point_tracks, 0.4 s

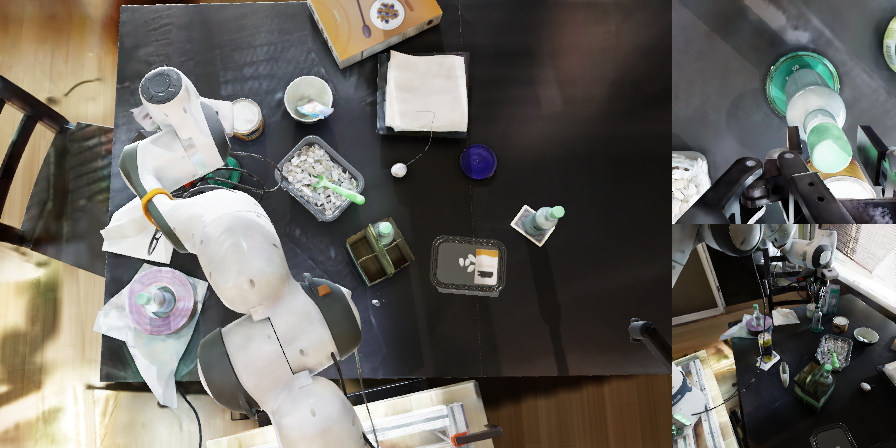R -279 -156 1243, 0 18 98, -76 -64 12, 42. Camera 1352, 0 -18 -98
0: (194.4, 133.4, 1.125)
1: (218.2, 161.1, 1.239)
2: (197.3, 143.4, 1.246)

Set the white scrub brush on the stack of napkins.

0: (192.4, 129.4, 1.078)
1: (218.5, 159.6, 1.191)
2: (194.0, 140.1, 1.199)
